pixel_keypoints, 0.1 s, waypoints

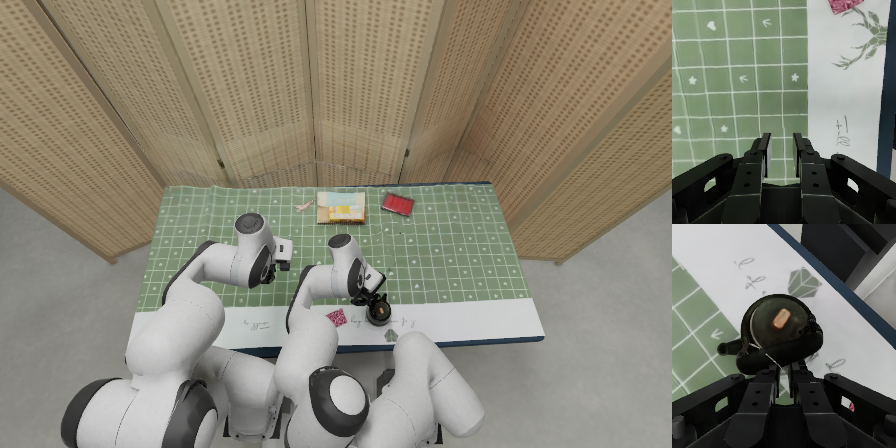R 119 267 1195, 33 67 66, -64 67 -37, 8. L -209 159 1119, 0 49 87, -2 87 -49, 20. Camera 1261, 0 -49 -87

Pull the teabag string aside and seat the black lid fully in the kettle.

R525588494536614492534620495 L430550500435583498437562502
